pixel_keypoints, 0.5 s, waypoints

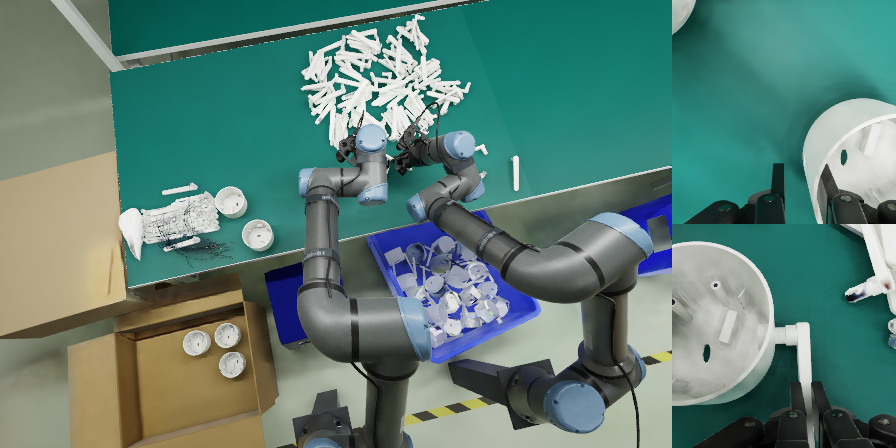R 199 -212 1299, -43 -2 90, 51 -83 22, 7. L 101 -146 1262, 4 21 98, 54 -83 16, 21. Camera 1231, 0 -27 -96

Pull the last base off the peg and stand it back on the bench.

R585392505561403506563397504 L533413500533427499529438501
